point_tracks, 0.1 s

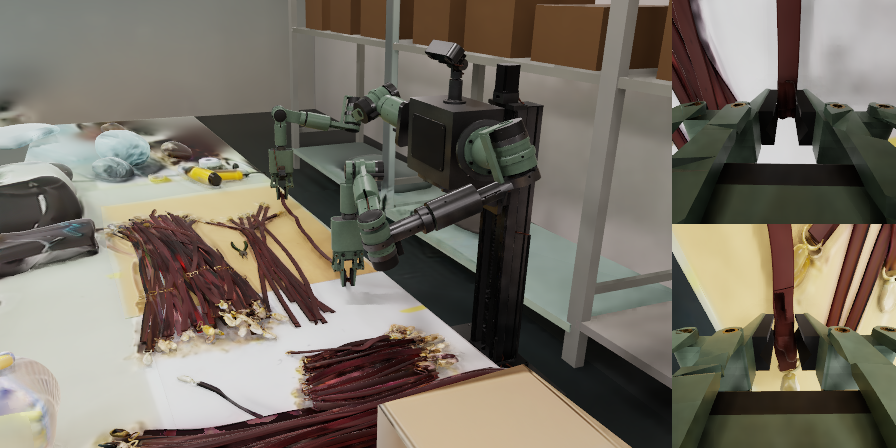R -222 -117 2650, 0 95 32, -99 4 -13, 18. L 35 165 1875, 0 94 35, 98 -7 19, 14. Camera 864, 0 -94 -34
0: (281.4, 167.4, 2.611)
1: (286.8, 195.5, 2.653)
2: (277.5, 195.9, 2.648)
10: (348.2, 242.3, 1.833)
11: (353.6, 279.9, 1.878)
12: (342.2, 280.8, 1.872)

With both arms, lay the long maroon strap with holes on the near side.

0: (283.4, 168.6, 2.620)
1: (286.5, 196.7, 2.661)
2: (281.7, 196.9, 2.658)
10: (348.9, 244.0, 1.839)
11: (351.9, 281.7, 1.883)
12: (345.3, 282.2, 1.879)
